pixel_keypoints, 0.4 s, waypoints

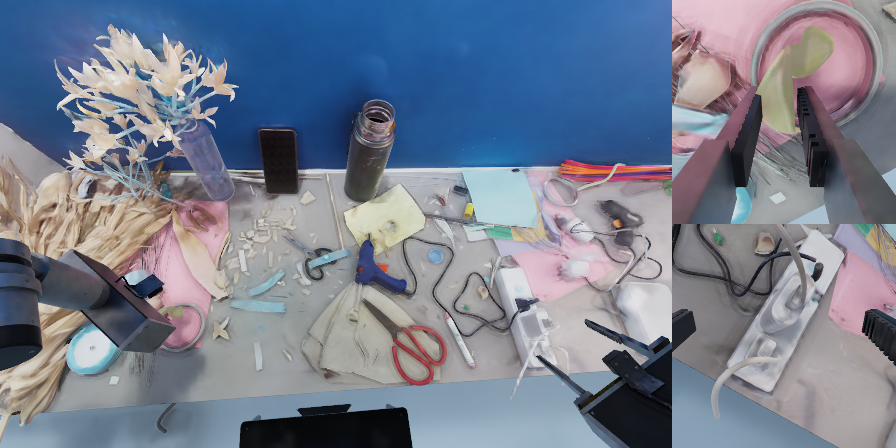R 384 198 474, -10 -15 98, 79 -61 -1, 92. L -320 168 523, -7 44 89, 81 55 -21, 18. Camera 622, 6 -44 -90

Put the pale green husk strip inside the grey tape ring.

R818761500 L288622510331646512322636504
